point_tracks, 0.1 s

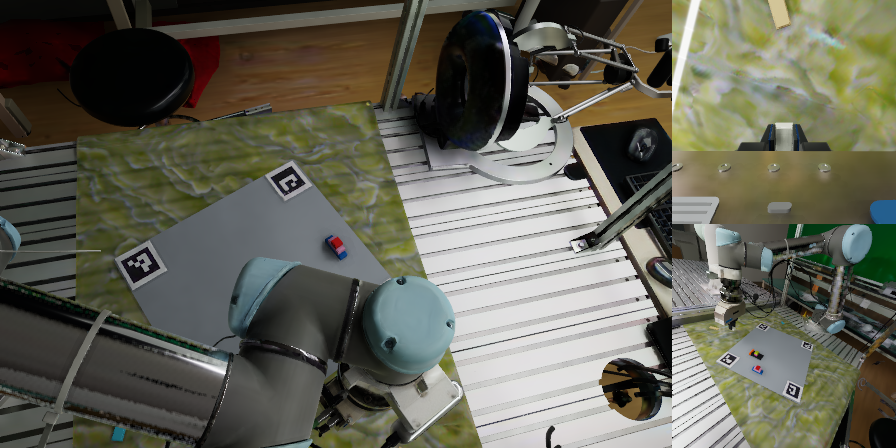R 39 246 721, -7 46 88, -80 49 -33, 14. Camera 812, 7 -46 -88
0: (373.9, 373.6, 0.615)
1: (371.4, 382.0, 0.727)
2: (353.2, 396.0, 0.716)

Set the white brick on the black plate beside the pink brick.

0: (362.1, 334.0, 0.641)
1: (357.9, 350.8, 0.750)
2: (347.5, 358.3, 0.744)
